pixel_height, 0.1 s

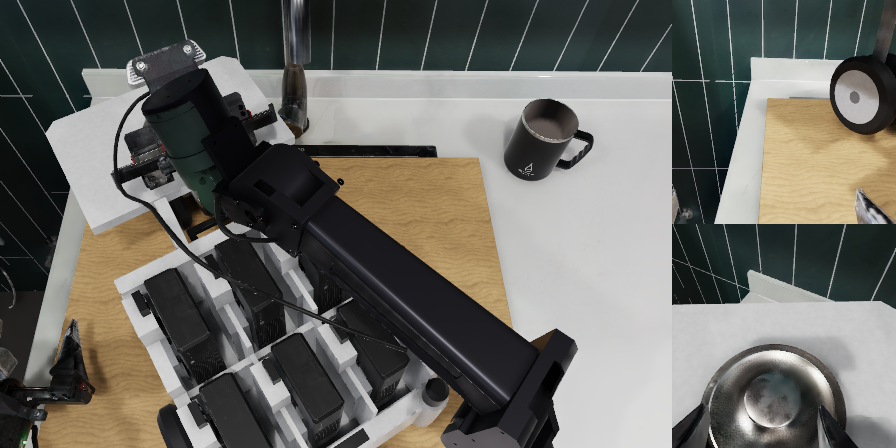R -153 493 419, -43 49 76, 87 0 50, 55. L -327 649 236, 2 6 100, 100 -6 -2, 88. Camera 753, 3 86 52, 100 -4 0

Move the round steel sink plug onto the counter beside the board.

R182125253500502500498
